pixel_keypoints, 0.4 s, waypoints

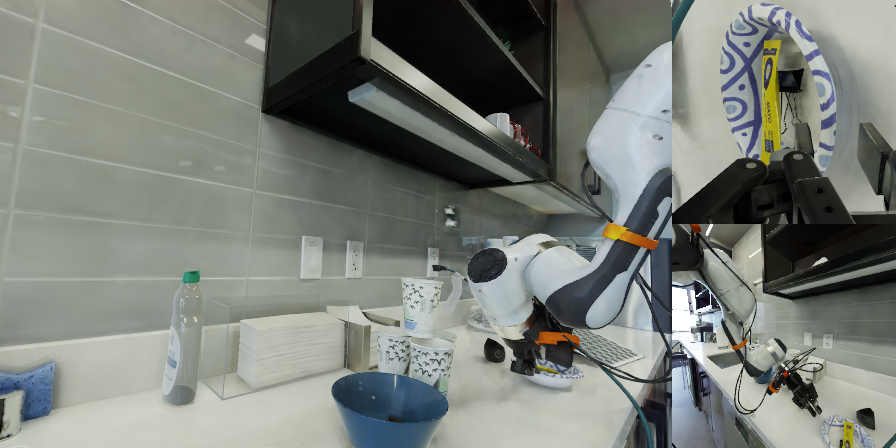R 443 307 725, 55 69 48, -50 72 -47, 27. Camera 277, 6 -99 9

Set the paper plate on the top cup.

R686681541702708535697733540
